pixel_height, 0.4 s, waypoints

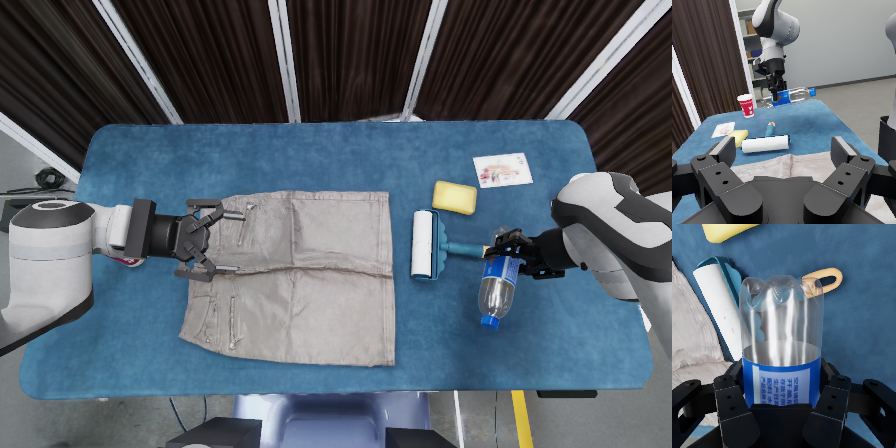R 350 728 182, -44 90 2, 80 41 -43, 57. L -169 622 190, 99 14 -5, -7 15 -99, 85. Camera 861, 1 94 34, 100 -1 0

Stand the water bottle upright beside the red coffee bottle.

R434262165472538541461 L278250252504495495501
